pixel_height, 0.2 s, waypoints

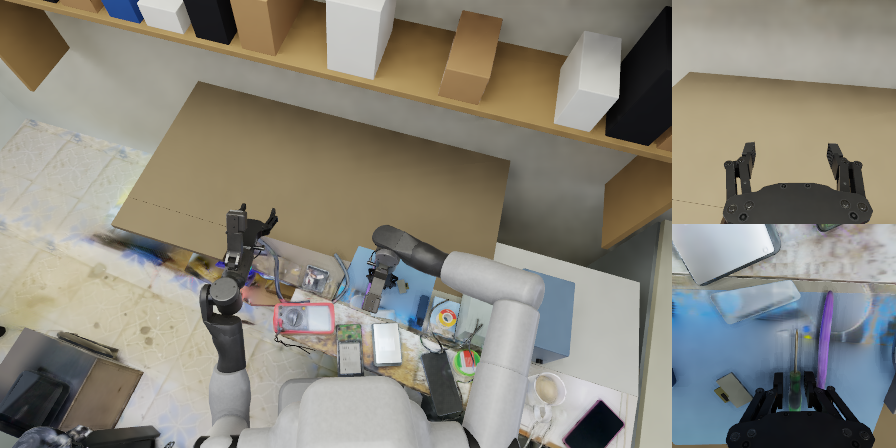R 133 1224 382, -2 100 -6, -95 0 31, 21. L -203 983 509, 16 23 96, 99 1 -16, 72. Camera 1245, 0 90 43, 100 0 0

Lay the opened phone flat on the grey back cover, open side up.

R382281058500498500501 L262222248504510504500
